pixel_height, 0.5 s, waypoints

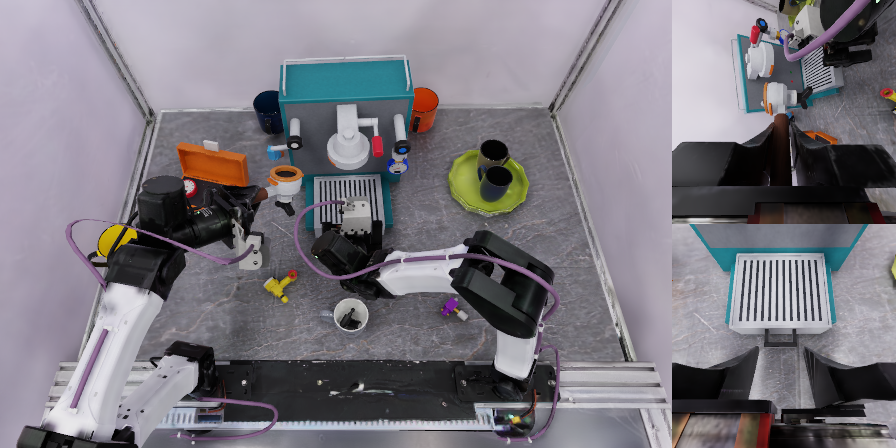R 11 899 463, -3 50 87, 100 1 3, 72. L -160 668 433, 75 37 55, -10 88 -45, 22. Camera 952, -2 87 49, 100 2 0

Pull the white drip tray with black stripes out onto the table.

R349235040500498500501 L256197284500500500478
